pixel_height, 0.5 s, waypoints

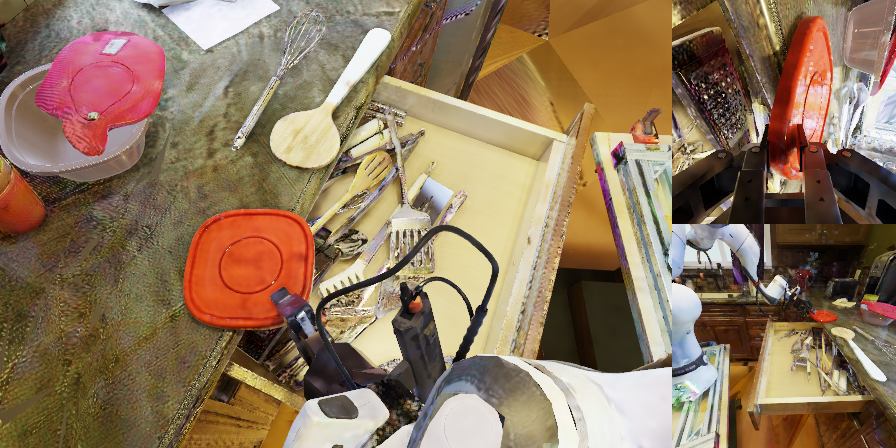R -58 505 145, -51 46 73, -26 -89 38, 23. Camera 514, 0 89 45, 100 0 0

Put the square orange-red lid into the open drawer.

R284295049499499499478
